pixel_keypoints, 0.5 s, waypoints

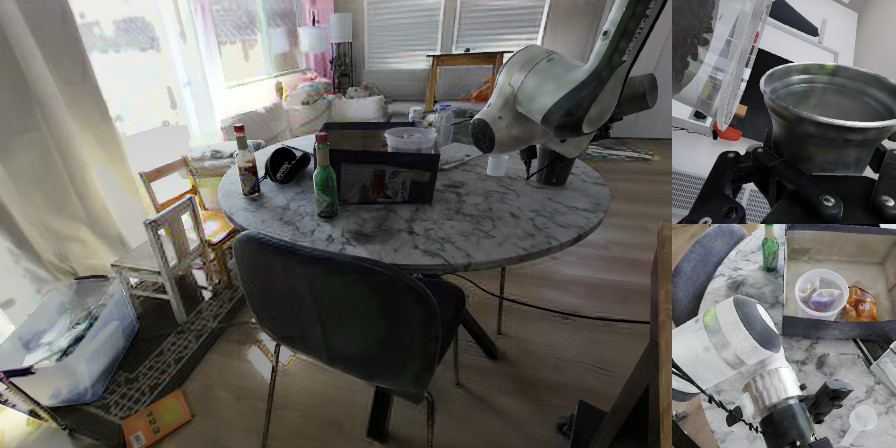R 580 -260 673, 92 -30 25, -26 -95 -19, 83. Camera 326, -5 -87 -48

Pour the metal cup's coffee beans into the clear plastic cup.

R720301471751338510764253479
